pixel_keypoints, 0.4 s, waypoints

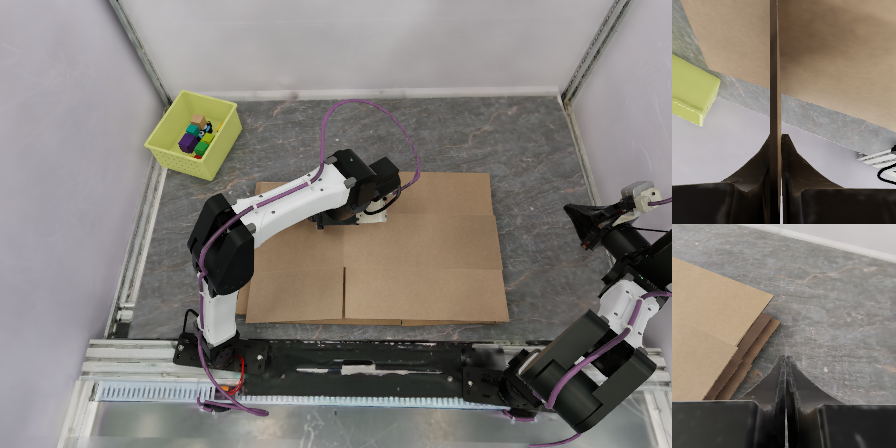R 458 -32 863, -43 -75 50, 90 -39 18, 0. L -54 -22 951, -29 13 95, 8 99 -12, 2. Camera 977, -4 -47 -88

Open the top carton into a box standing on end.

R780548500730478500738472500 L491462453492482465491470464
